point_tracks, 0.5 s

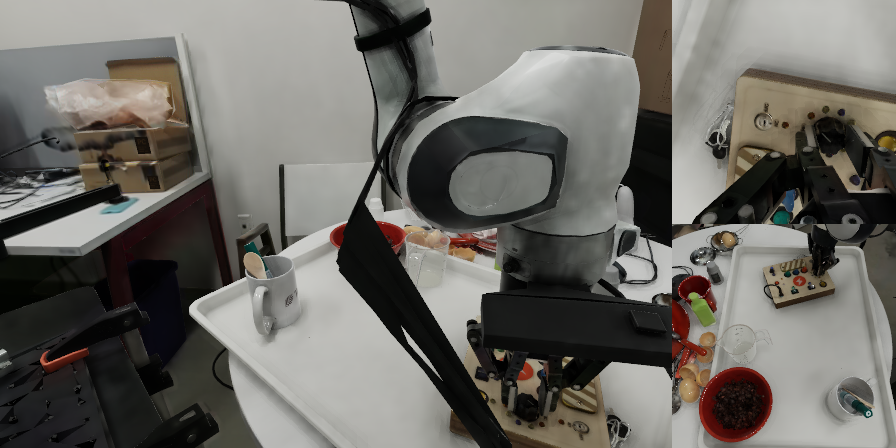R 206 188 408, 9 92 38, -95 -3 30, 24. Camera 399, -7 -92 -38
0: (540.1, 305.5, 0.362)
1: (550.2, 402.4, 0.401)
2: (504.8, 395.3, 0.414)

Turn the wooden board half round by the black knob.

0: (560.4, 300.7, 0.358)
1: (552.1, 395.1, 0.403)
2: (533.3, 396.7, 0.403)
